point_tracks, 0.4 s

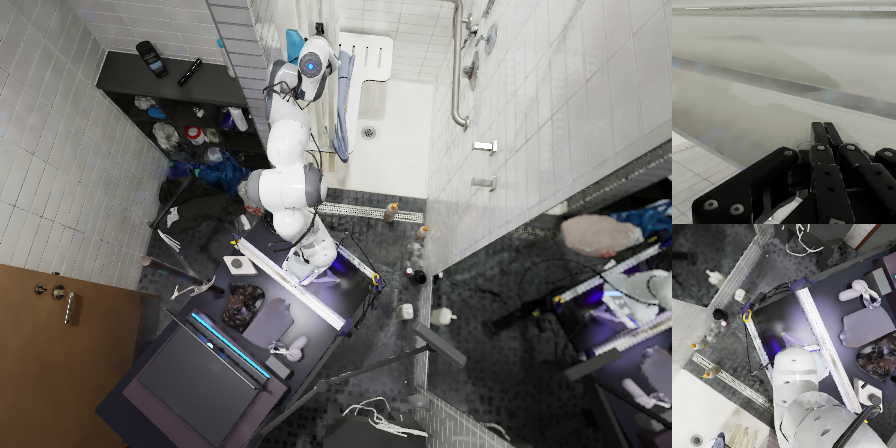R -53 -675 1372, 6 -62 78, 2 -78 -62, 0. Camera 2084, 0 -27 -96
0: (318.4, 46.0, 1.278)
1: (321.4, 40.6, 1.378)
2: (321.4, 34.6, 1.365)

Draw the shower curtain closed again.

0: (337.8, 45.0, 1.277)
1: (339.7, 39.1, 1.376)
2: (339.9, 33.1, 1.363)
